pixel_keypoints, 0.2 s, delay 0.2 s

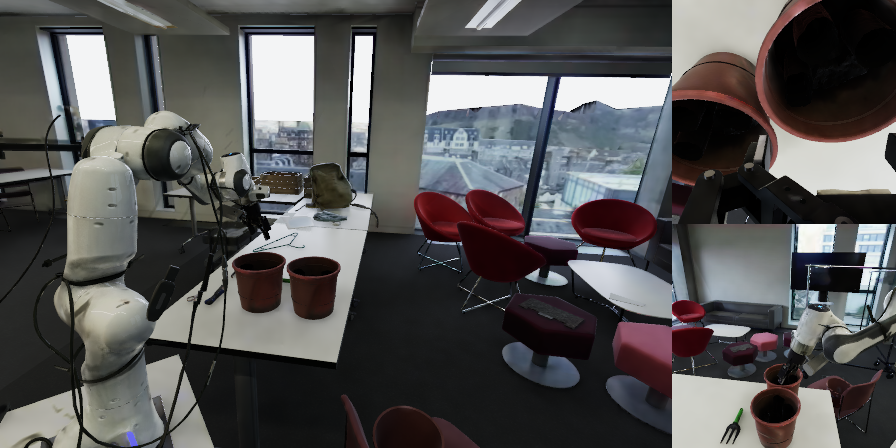R -297 51 1294, 18 84 52, -76 -22 61, 86. Camera 735, 3 -96 -28

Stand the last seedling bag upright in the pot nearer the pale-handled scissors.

R416479495434524493416516492
